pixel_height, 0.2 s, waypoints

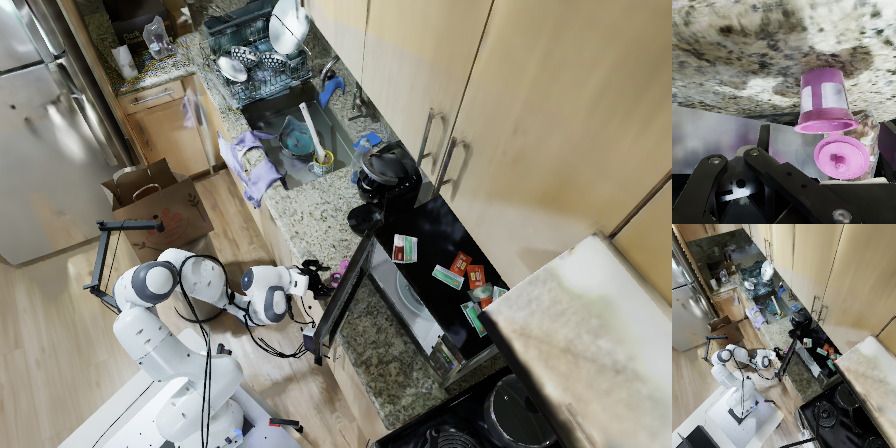R 21 1599 750, 76 59 28, -33 -2 94, 78. Camera 1654, 2 85 52, 100 -2 0

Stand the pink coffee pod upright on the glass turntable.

R338278039499497499490
